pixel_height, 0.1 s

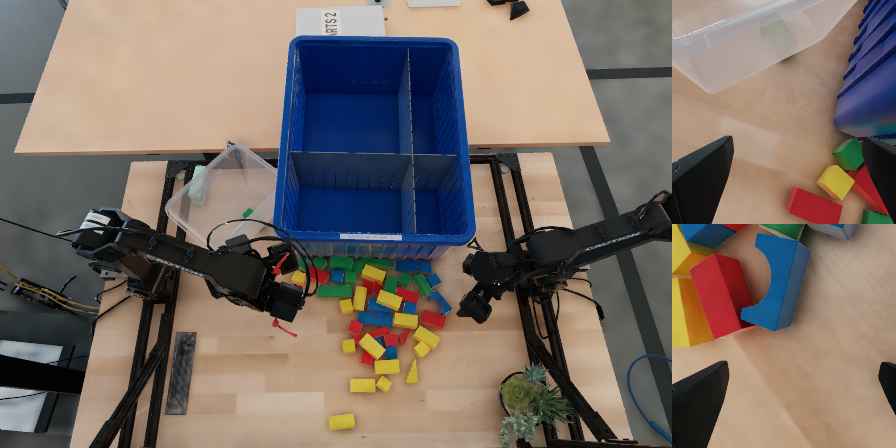R 305 986 257, -38 90 -20, 58 40 71, 80. L -181 876 323, -6 80 60, 94 -16 30, 70. Camera 1037, -1 91 42, 100 1 0

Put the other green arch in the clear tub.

R469302051 L271264147508509504501
